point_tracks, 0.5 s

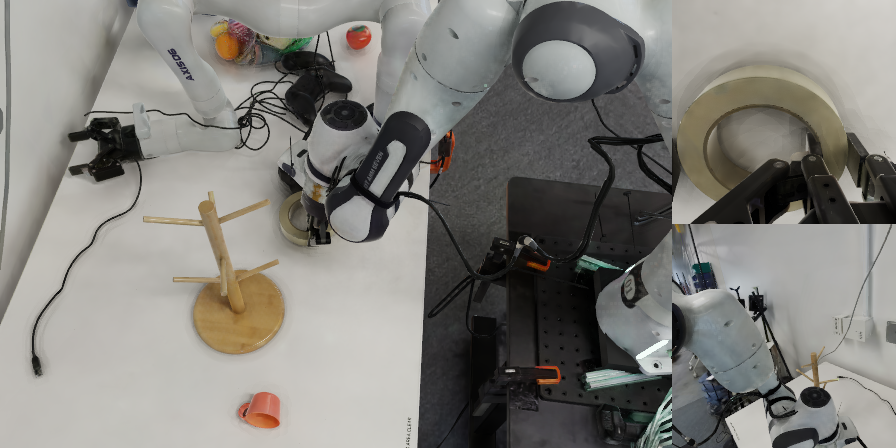R -45 22 1217, -17 54 82, 14 84 -52, 22. Camera 1066, 0 -53 -85
0: (322.3, 200.0, 1.118)
1: (311.3, 226.3, 1.228)
2: (314.0, 244.9, 1.206)

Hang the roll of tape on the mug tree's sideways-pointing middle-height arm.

0: (336.4, 190.4, 1.016)
1: (322.4, 219.5, 1.125)
2: (326.2, 229.2, 1.117)
